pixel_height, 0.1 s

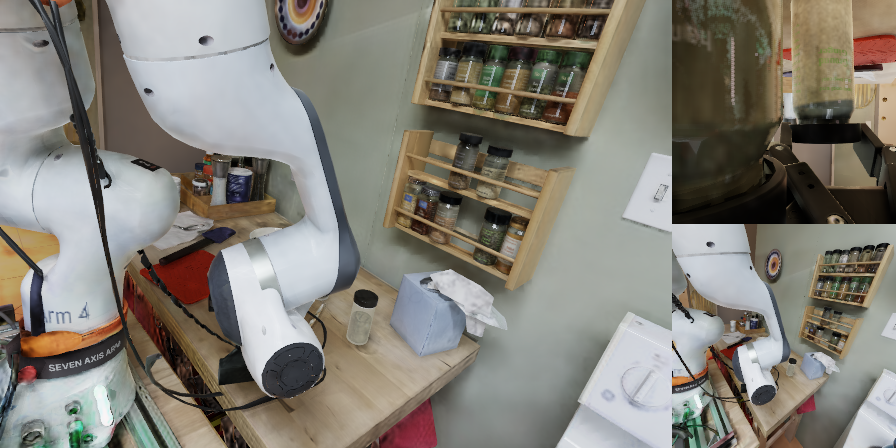R -106 403 625, -33 30 89, -94 0 -34, 50. Camera 510, 6 36 93, 99 -17 0

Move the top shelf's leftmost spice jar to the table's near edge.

R243289105498499500522
